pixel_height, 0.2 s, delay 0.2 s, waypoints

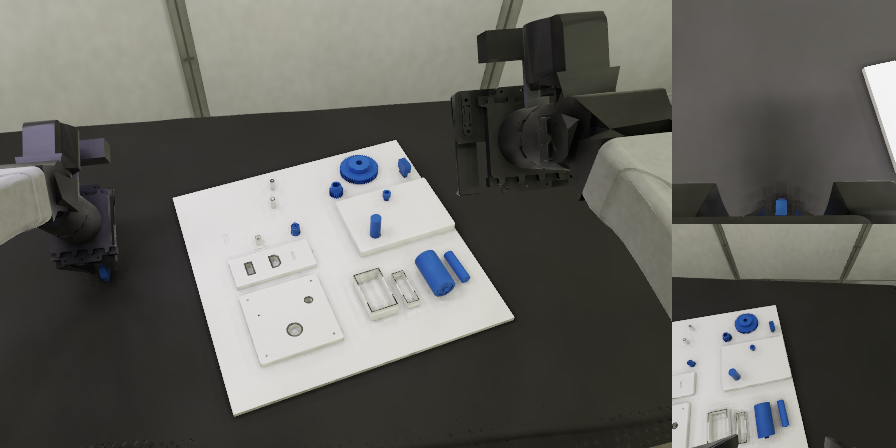R 172 486 495, -11 67 74, 99 1 14, 74. L -331 687 532, -7 87 49, 99 0 14, 25. Camera 711, -1 75 66, 100 1 0

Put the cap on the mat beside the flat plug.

R496181225500500500500 L099256045501501500497
